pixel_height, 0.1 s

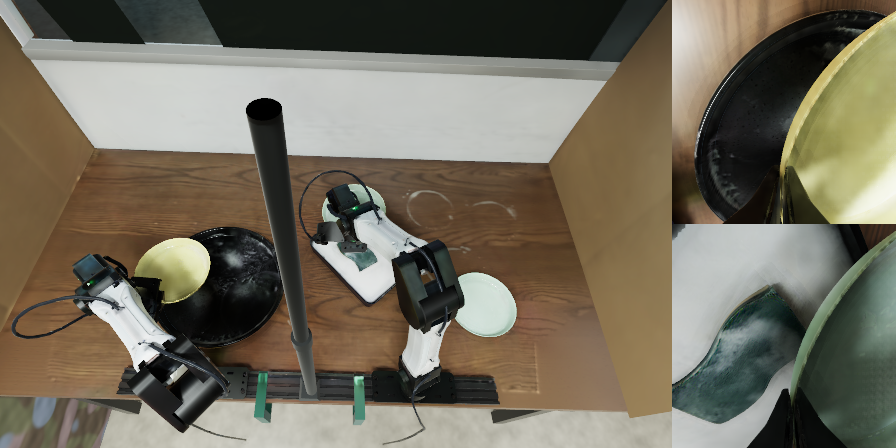R 75 894 541, 9 92 39, -3 -39 92, 4. L -395 854 329, 4 95 32, 8 -33 94, 3. Camera 987, 2 84 55, 100 -3 0

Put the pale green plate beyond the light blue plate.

R384236092501536504496 L160303133500500500497
